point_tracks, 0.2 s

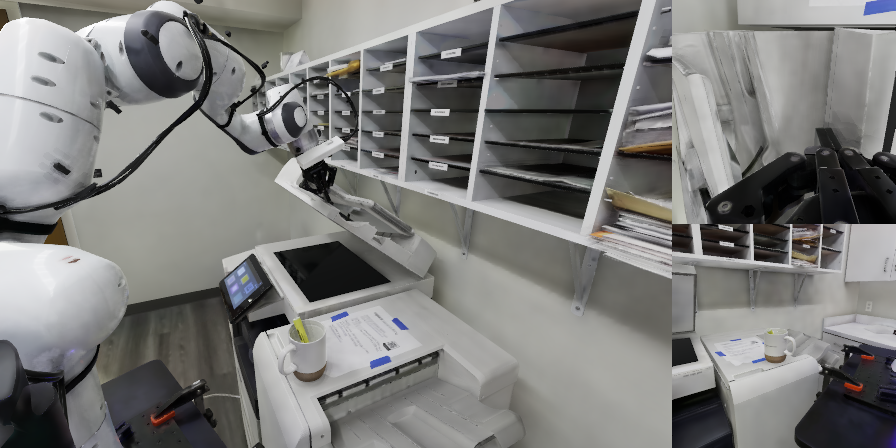R -27 -80 1022, 36 82 45, -82 51 -26, 1. Camera 592, 0 -95 -32
0: (312.1, 163.5, 0.968)
1: (330.0, 196.6, 1.025)
2: (324.4, 200.0, 1.020)

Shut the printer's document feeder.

0: (303.1, 178.8, 0.968)
1: (320.0, 211.8, 1.025)
2: (314.2, 215.0, 1.019)
